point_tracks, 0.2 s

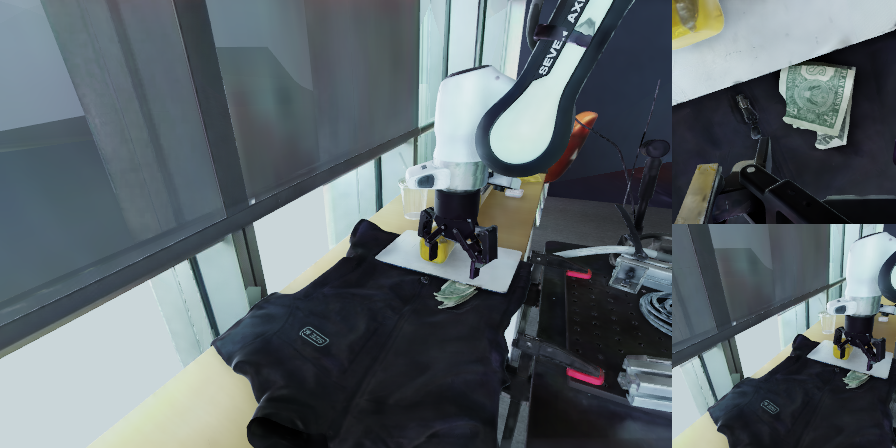R 223 84 626, 9 91 41, 59 28 -75, 89. Camera 444, -9 -91 -41
0: (456.3, 210.2, 0.577)
1: (429.5, 257.8, 0.667)
2: (478.5, 279.7, 0.585)

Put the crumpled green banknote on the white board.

0: (457.5, 220.8, 0.591)
1: (431.2, 265.9, 0.681)
2: (479.1, 288.7, 0.599)
